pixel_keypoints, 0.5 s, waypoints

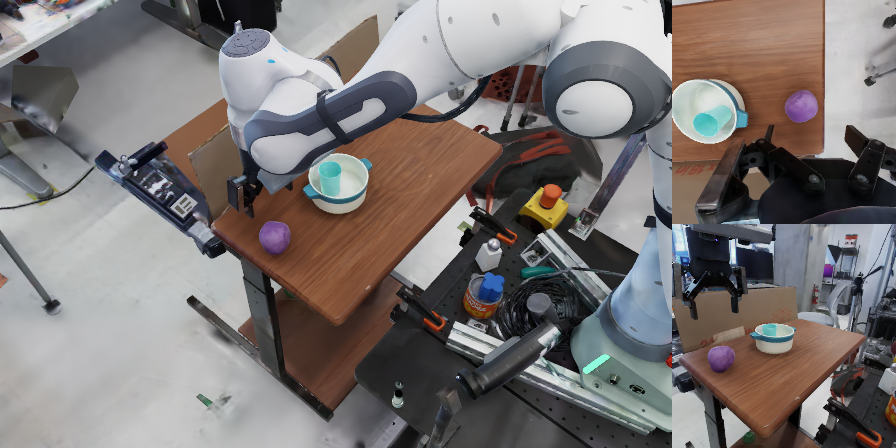R -122 -41 1076, 0 61 79, -71 56 -43, 88. Camera 966, 1 -61 -80

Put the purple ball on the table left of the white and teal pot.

R429397496456443496413487498
